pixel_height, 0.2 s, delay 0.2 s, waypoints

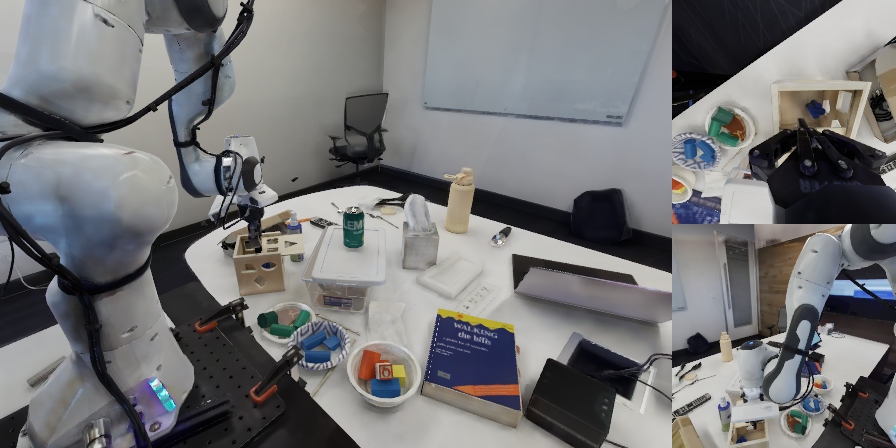R -250 513 859, 1 100 1, -13 -1 99, 0. Camera 646, -1 45 89, 100 2 0

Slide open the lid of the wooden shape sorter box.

R263249130499497502500
